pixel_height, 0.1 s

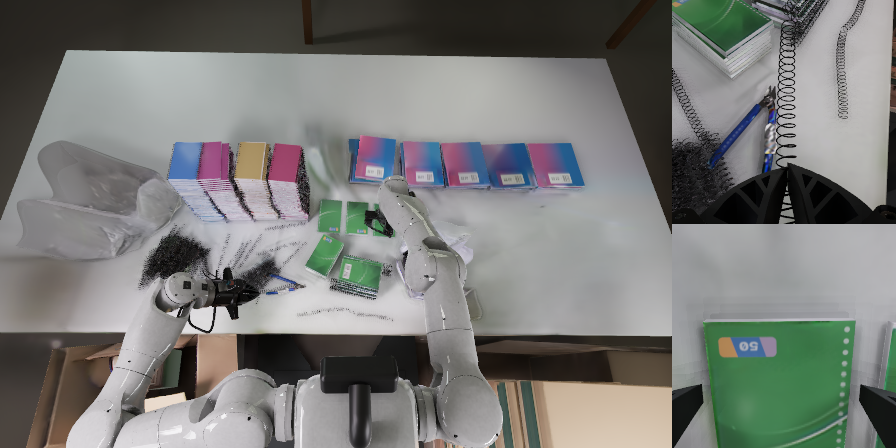R 194 1215 514, 1 100 3, -100 1 7, 90. L -225 1106 236, 63 76 16, 27 -2 -96, 11. Camera 1235, 1 92 39, 100 -2 0

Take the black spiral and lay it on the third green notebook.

R386221052500505501501 L271281151502508500489
